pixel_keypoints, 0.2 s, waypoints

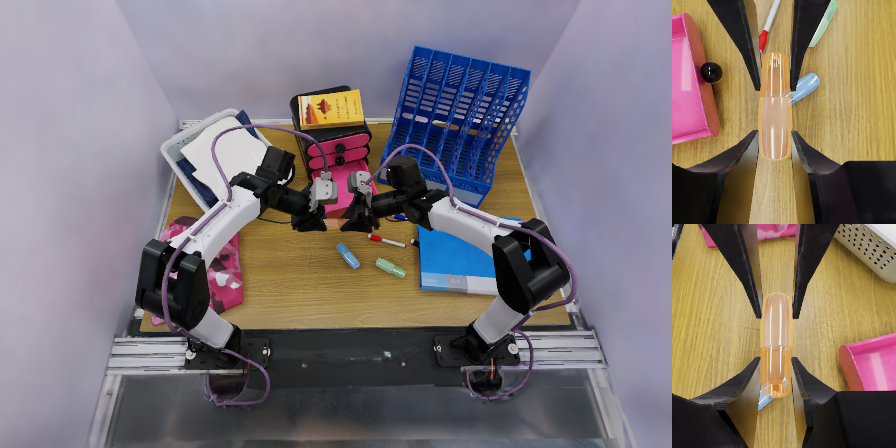R 19 -4 919, -94 21 27, -5 -87 50, 23. L -30 -5 913, 81 27 53, 4 87 -49, 25. Camera 953, 0 -48 -87

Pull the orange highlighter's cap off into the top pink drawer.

R557480499509500507509489494 L442475500485501507485490493
